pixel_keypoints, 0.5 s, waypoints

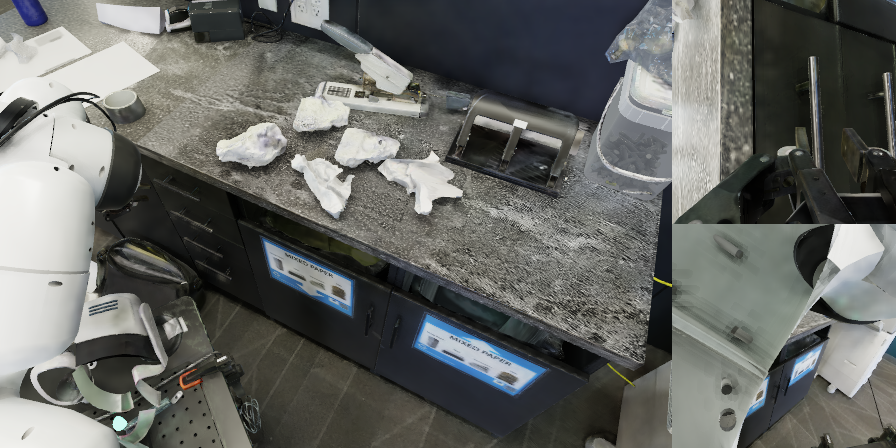R -473 -78 1059, 73 -10 67, -26 87 42, 30. Camera 758, 0 -59 -81

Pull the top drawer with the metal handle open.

R254457512308438512307465512
